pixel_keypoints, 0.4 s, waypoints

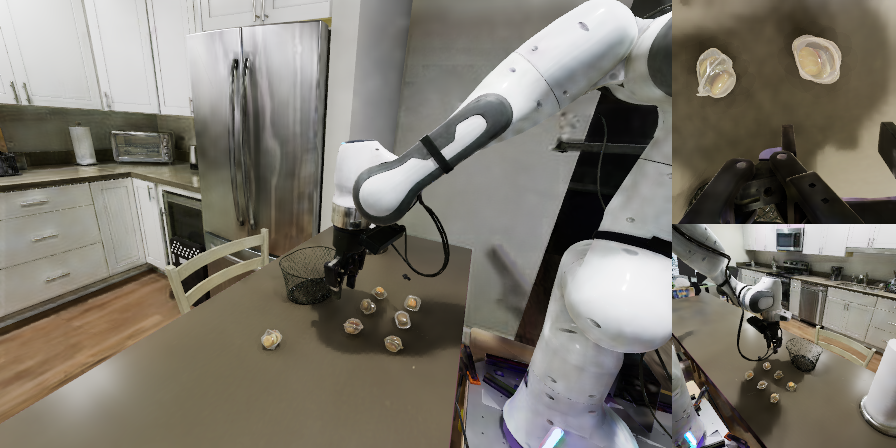R 19 158 680, -8 93 35, -58 24 -77, 56. Camera 483, 7 -94 -33

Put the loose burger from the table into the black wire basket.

R434525360447594367421614364
